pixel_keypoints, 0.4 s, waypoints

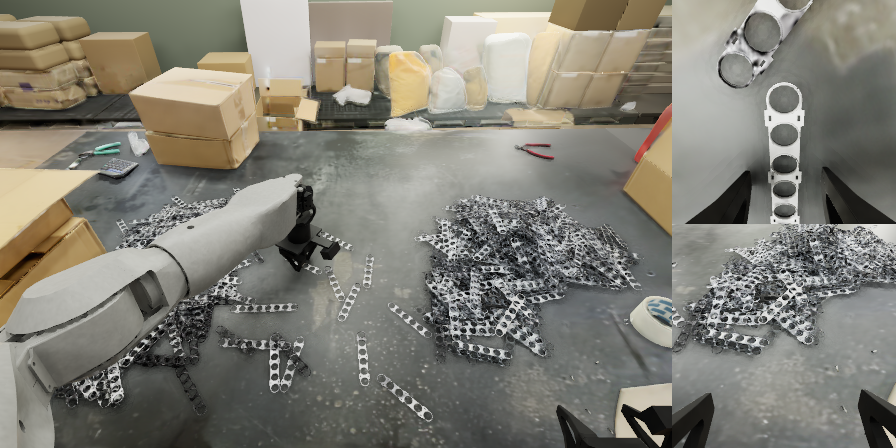R 371 272 473, 2 -31 95, 100 -1 -2, 89. L -89 98 856, 0 76 64, -51 56 -66, 43. Base. Camera 637, -1 -77 -64

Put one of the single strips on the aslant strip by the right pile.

R837893502721784502795784501 L463504499459570497474544502 B499500500
